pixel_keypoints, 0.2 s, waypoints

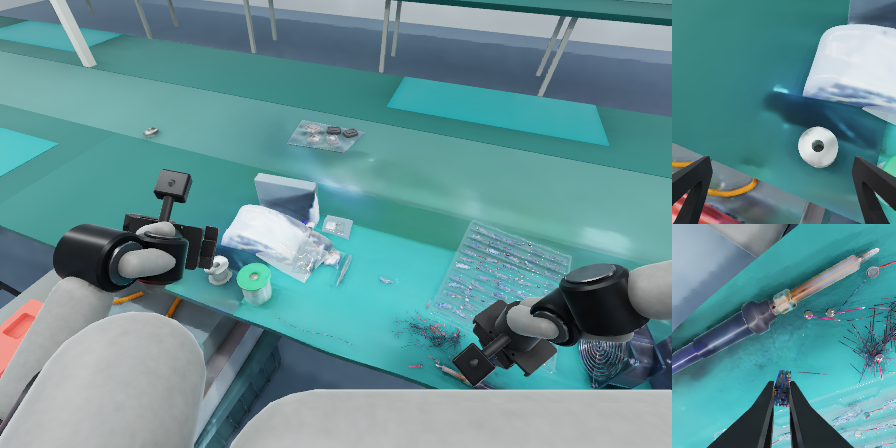R 268 227 562, 1 70 71, -52 -60 60, 9. L -269 24 582, -15 -6 99, 97 17 15, 89. Base. Camera 599, 0 -70 -71

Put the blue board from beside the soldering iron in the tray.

R693640493670704495659684492 L322534500
